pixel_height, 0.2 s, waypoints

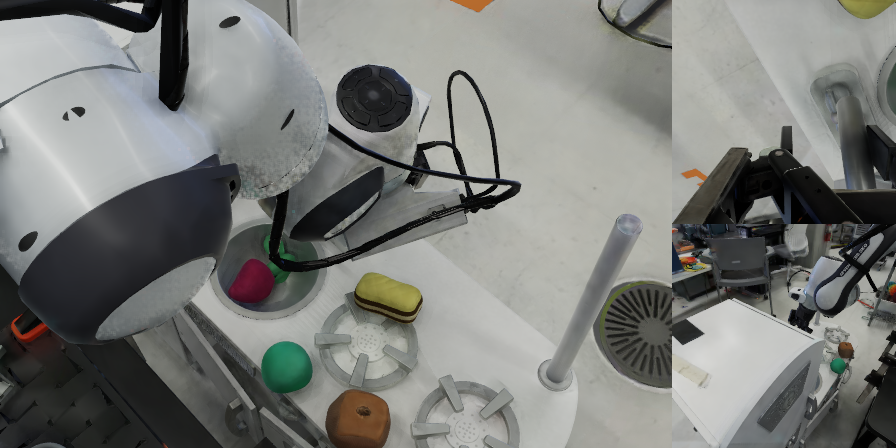R 46 883 611, 3 94 33, -94 14 -31, 55. Camera 1017, 0 84 54, 100 0 0

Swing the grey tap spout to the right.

R381196124500494498501
